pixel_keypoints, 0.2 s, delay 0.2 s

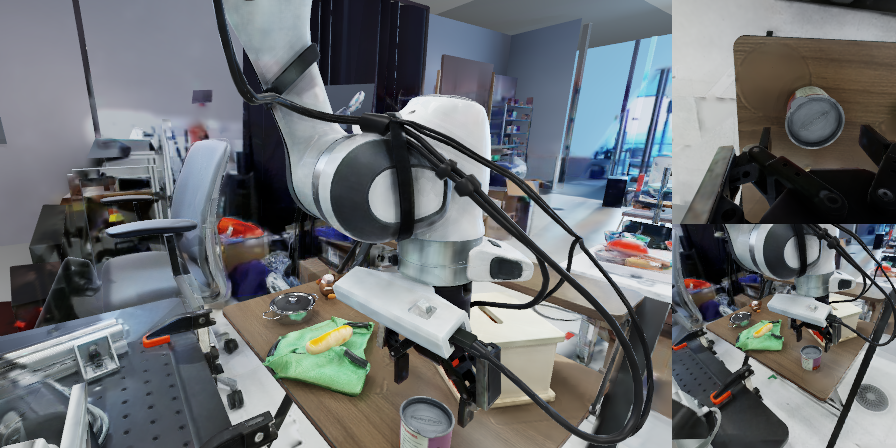R 115 215 413, 2 97 24, -64 -17 75, 83. Camera 387, 0 -97 -24

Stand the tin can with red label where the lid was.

R601565471632740477562678473
